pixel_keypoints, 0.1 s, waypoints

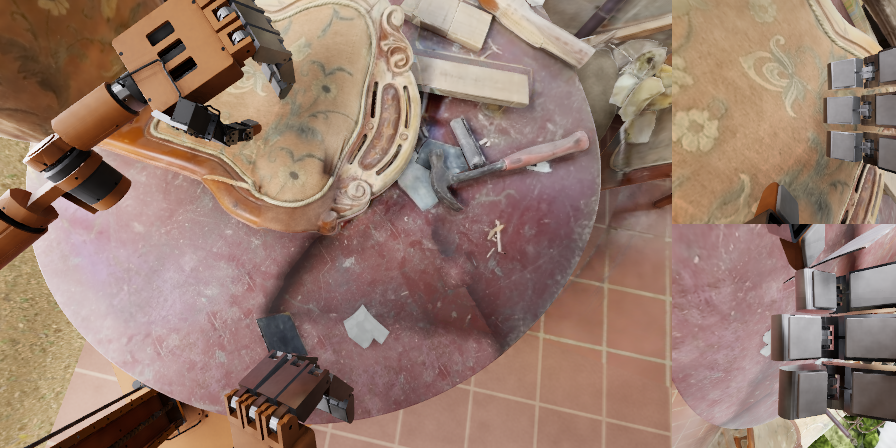R -47 244 477, 44 -4 90, -64 69 34, 0, tips -141 -62 119, -109 -70 104, -71 -81 96, -52 -108 84. L -139 -203 503, 6 17 98, 21 -97 15, 61, tips -132 58 130, -154 125 129, -129 152 129, -104 177 117. Camera 565, 1 -21 -98

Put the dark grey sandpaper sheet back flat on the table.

R423784515476711512468721512t500500500i499500500m500500500r500500500 L392254505427295504415361504t500500500i499501500m501499500r500500500
